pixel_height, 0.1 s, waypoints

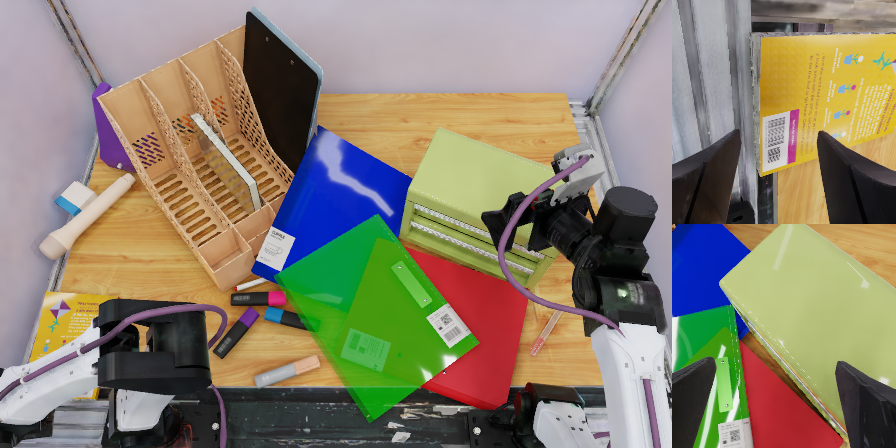R 268 703 447, -40 31 86, 92 12 39, 91. L -492 912 216, -43 81 40, -2 -45 89, 56. Camera 972, -1 86 51, 100 1 0

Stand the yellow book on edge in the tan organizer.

R513207270500500500500 L042392062501501501501
